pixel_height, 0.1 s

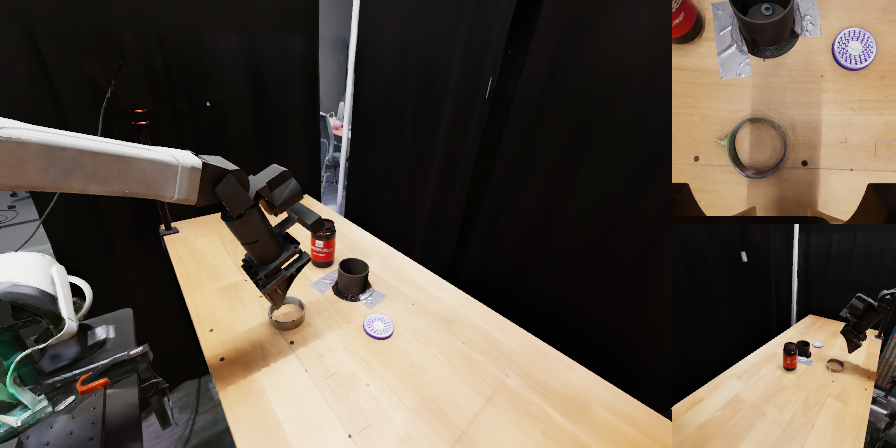R -105 370 395, 32 91 25, 62 0 -79, 45. Camera 480, 2 47 88, 100 -5 0

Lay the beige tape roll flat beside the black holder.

R270294115503500497499
